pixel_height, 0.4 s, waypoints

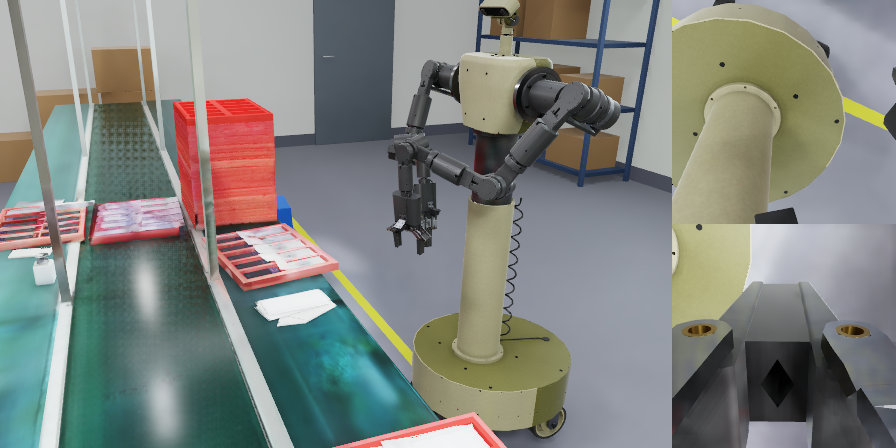R 309 755 1885, 6 96 -28, -72 -15 -67, 0. L 241 755 1815, 10 99 10, -72 0 70, 78. Base. Camera 849, 0 34 94, 100 0 0

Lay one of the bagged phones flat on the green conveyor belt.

R427242094500500500500 L409250094500500500500 B516488493
